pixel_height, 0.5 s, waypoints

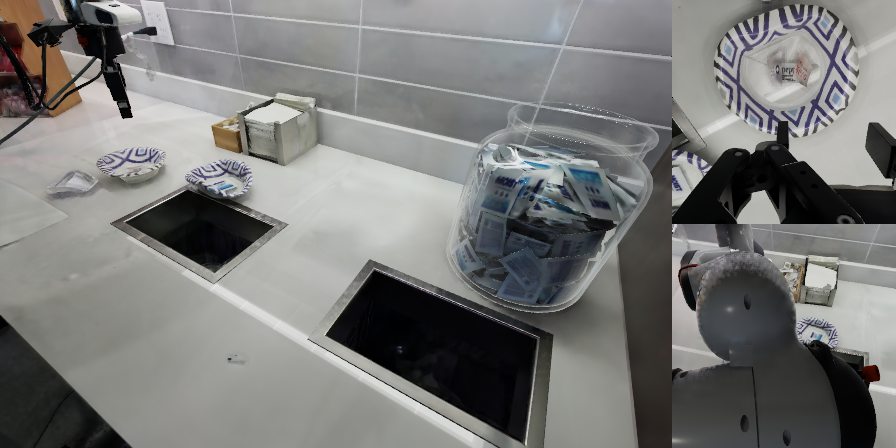R -469 254 747, -1 100 0, -49 0 87, 60. Camera 395, 1 60 80, 100 -2 0

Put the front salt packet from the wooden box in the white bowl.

R126110142500500500499
